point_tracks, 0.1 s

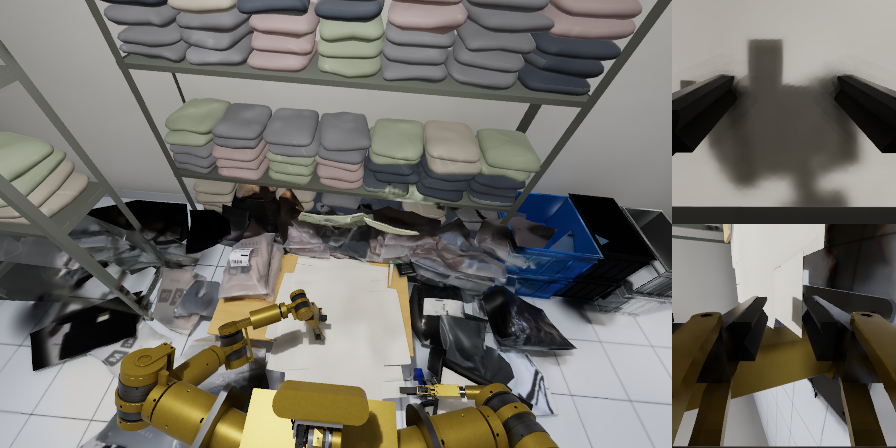R 290 714 1229, -92 18 34, 37 60 71, 30. L -62 517 1410, 24 63 74, 4 76 -65, 81. Camera 1418, 3 -65 -76
0: (433.1, 391.8, 1.188)
1: (402.7, 390.1, 1.211)
2: (405.1, 392.3, 1.246)
10: (316.3, 320.3, 1.321)
11: (323.5, 340.1, 1.377)
12: (323.2, 319.5, 1.443)

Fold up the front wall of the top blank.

0: (431.3, 390.4, 1.183)
1: (400.9, 388.8, 1.208)
2: (403.1, 391.0, 1.239)
10: (316.1, 320.1, 1.322)
11: (323.0, 339.1, 1.381)
12: (322.8, 319.6, 1.443)
